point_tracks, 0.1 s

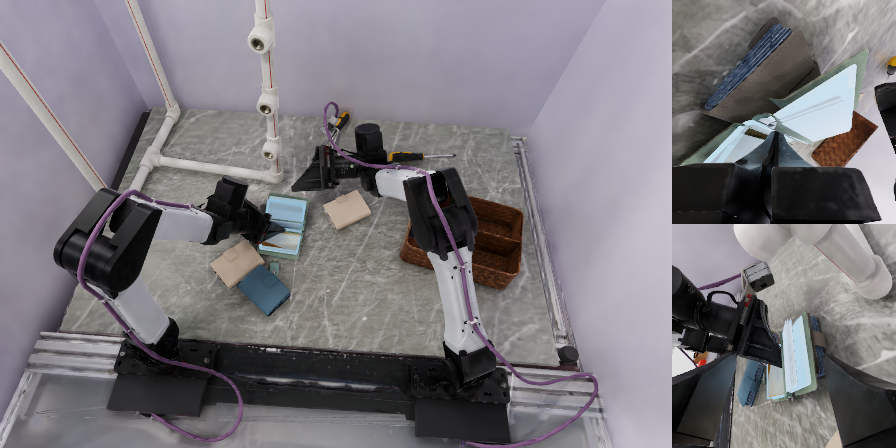R -85 -96 997, -99 4 14, 14 -12 98, 88. L -143 9 1019, 41 -4 91, 48 -84 -25, 0. Camera 910, 2 -52 -85
0: (350.0, 181.7, 0.979)
1: (295.8, 185.1, 0.944)
2: (305.7, 184.2, 1.050)
10: (249.5, 230.0, 0.910)
11: (280.2, 224.3, 1.017)
12: (276.7, 231.0, 1.022)

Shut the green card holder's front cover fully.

0: (349.0, 182.7, 0.984)
1: (294.7, 183.1, 0.950)
2: (305.6, 187.4, 1.057)
10: (250.0, 229.6, 0.907)
11: (280.1, 222.6, 1.014)
12: (276.7, 229.4, 1.019)
